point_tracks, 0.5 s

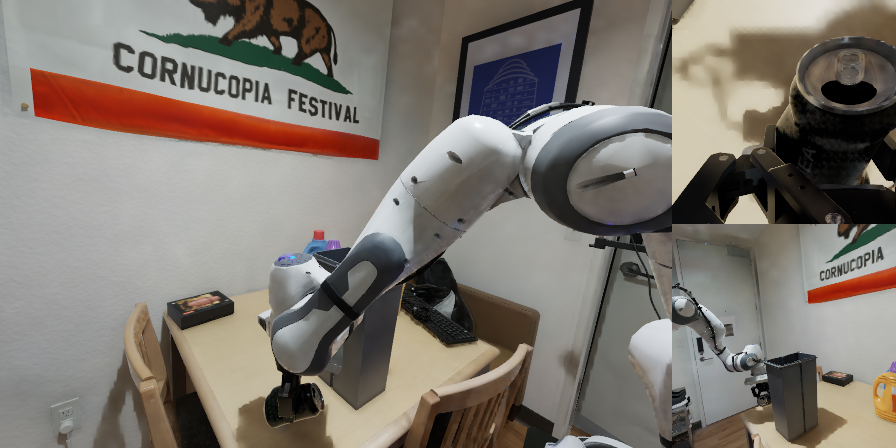R -94 388 621, -4 95 29, -5 29 -95, 68. Camera 569, 7 -98 -17
0: (292.4, 358.1, 0.586)
1: (296.3, 386.5, 0.663)
2: (288.2, 422.8, 0.579)

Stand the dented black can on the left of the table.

0: (281.8, 348.9, 0.584)
1: (293.8, 382.7, 0.647)
2: (290.8, 402.9, 0.601)
